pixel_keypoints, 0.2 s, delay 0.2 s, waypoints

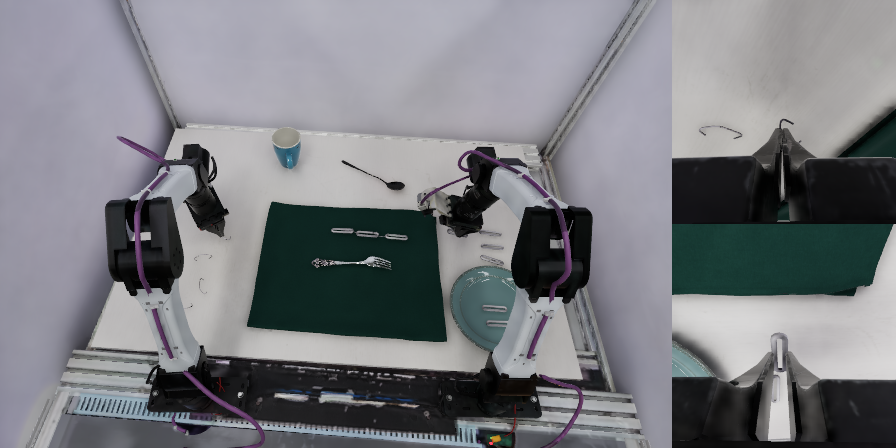R 308 17 1030, -30 47 83, 6 -86 50, 12. L -300 17 1043, -3 38 92, 87 -44 21, 1. Camera 930, 1 -55 -84

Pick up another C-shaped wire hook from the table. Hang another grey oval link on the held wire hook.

R645486446602511449603497444 L375488435397489448392492454
